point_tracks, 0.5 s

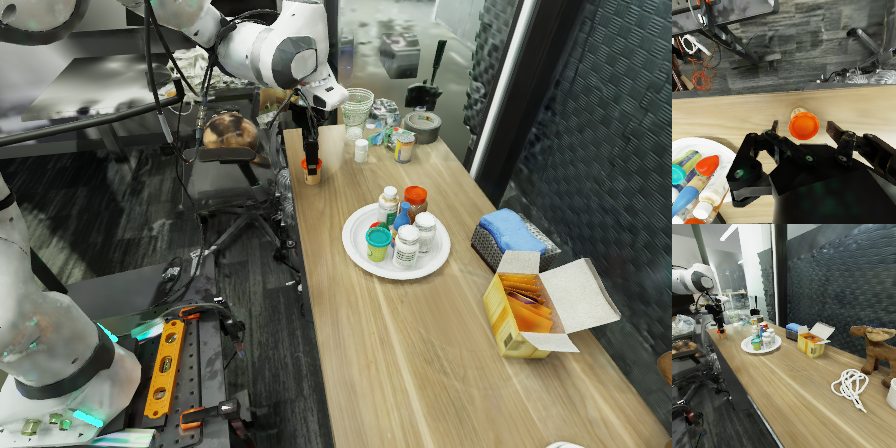R -60 -144 865, -2 73 68, -11 -68 72, 80. Camera 549, 0 -72 -69
0: (309.2, 118.1, 0.783)
1: (312.3, 176.5, 0.829)
2: (309.7, 153.4, 0.901)

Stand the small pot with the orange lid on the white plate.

0: (308.7, 119.2, 0.786)
1: (311.8, 170.7, 0.852)
2: (310.8, 159.5, 0.886)
